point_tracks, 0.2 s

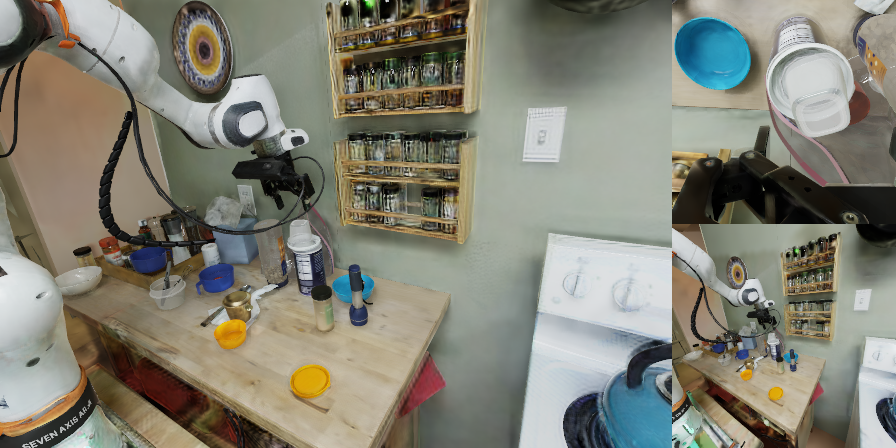R -110 -39 924, 23 81 54, -86 -9 51, 87. Camera 540, -8 -93 -36
0: (280.7, 169.7, 0.859)
1: (311.2, 211.1, 0.896)
2: (279.6, 208.3, 0.951)

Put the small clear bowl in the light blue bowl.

0: (285.5, 168.3, 0.859)
1: (314.8, 210.3, 0.899)
2: (282.7, 206.7, 0.951)
